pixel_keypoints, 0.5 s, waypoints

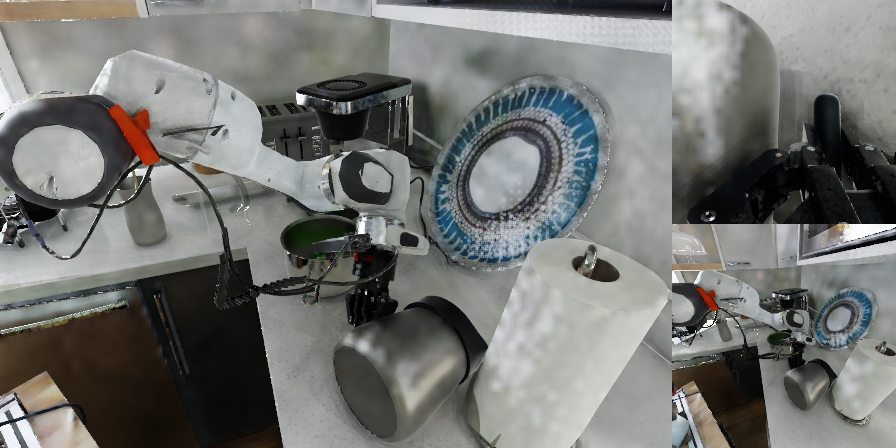R 46 207 647, -16 97 -20, -44 11 89, 20. Camera 536, -2 -85 -52

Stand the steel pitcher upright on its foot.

R536576504530682518524679491
